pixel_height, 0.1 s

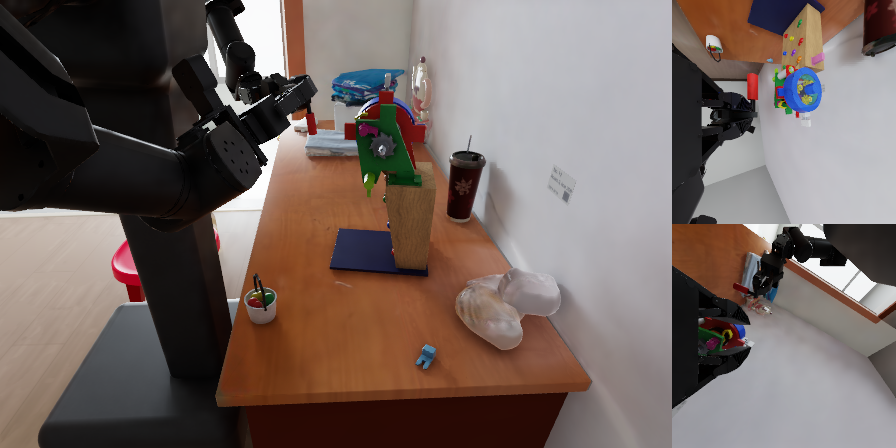R -61 153 709, 49 -21 85, 71 -47 -53, 39. L -83 219 916, 56 -8 -83, -13 -99 1, 10. Camera 552, 0 51 86, 100 1 0

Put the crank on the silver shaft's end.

R301091399500500500501 L308090366478502496494
